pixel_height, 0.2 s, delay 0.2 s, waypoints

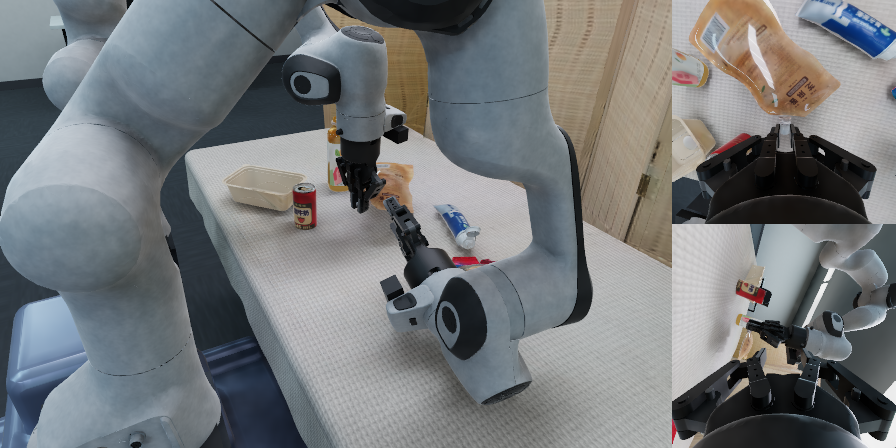R 99 390 704, -34 -26 90, -26 -90 -36, 55. L 46 441 862, 1 99 13, 59 9 -80, 15. Camera 526, 0 50 87, 100 0 0

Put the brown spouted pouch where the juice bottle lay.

R395217135500500500499 L348187117513545506485
